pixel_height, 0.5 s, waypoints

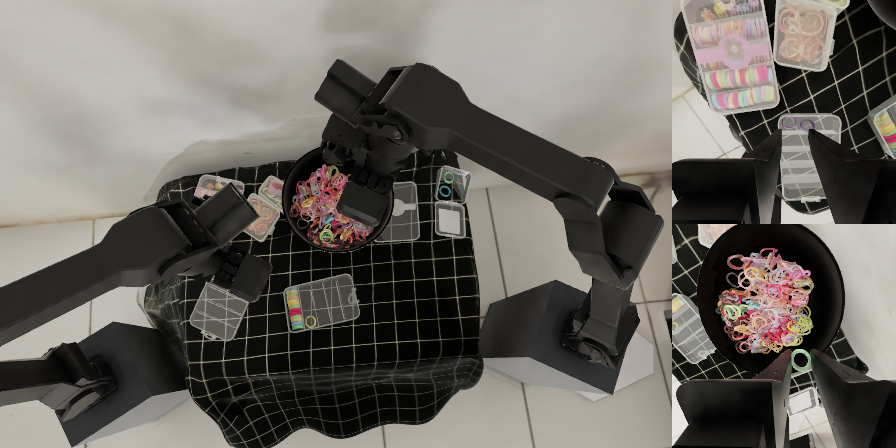R 54 701 271, -12 99 5, 38 0 92, 14. L -186 766 150, 4 99 13, 92 1 -40, 25. Camera 829, 0 96 27, 100 0 0

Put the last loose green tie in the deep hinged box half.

R443179068495500489494 L226266056493500506501
